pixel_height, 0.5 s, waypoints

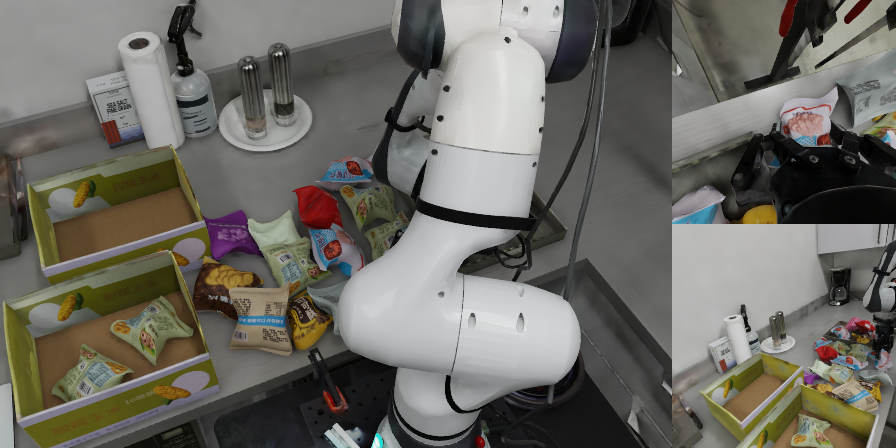R 148 1074 769, -25 94 -25, -96 -27 -6, 78. Camera 1103, -1 76 65, 100 1 0

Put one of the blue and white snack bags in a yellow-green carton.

R416278028500500500505
